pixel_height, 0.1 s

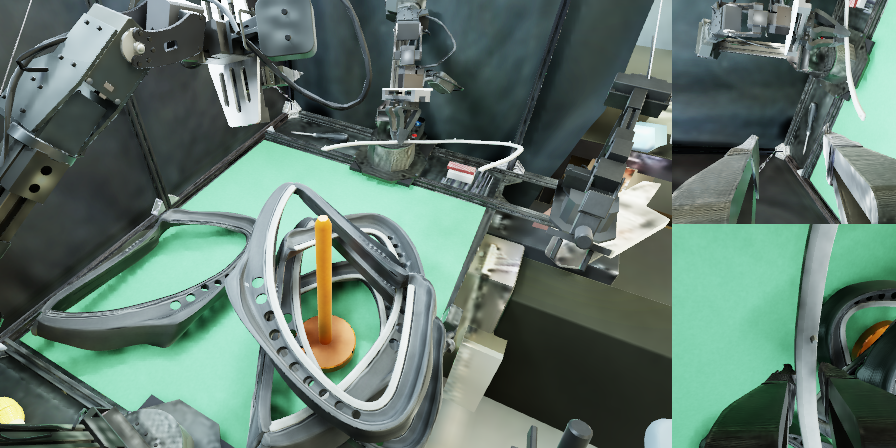R 138 484 796, 1 91 -42, 32 -40 -86, 11. L -55 198 511, 54 36 76, 14 85 -50, 33. Camera 723, 0 68 73, 100 -1 0

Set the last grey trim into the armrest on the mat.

R393130269487508499489 L293043533514497495499
